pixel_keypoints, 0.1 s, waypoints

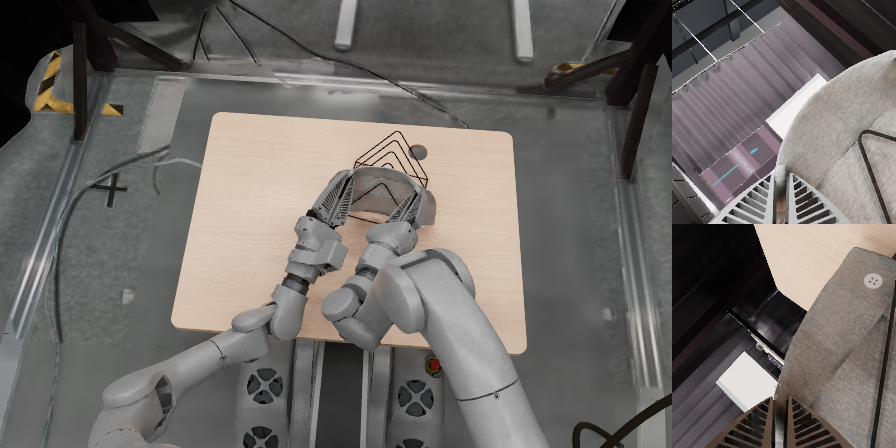R 177 -58 1273, 46 -67 58, -72 9 68, 8. L 22 -98 1291, 41 -89 20, 70 45 56, 8. Camera 1300, 2 -45 -89

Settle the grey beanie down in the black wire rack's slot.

R560519498586460500578462496 L487509498512438497507432500
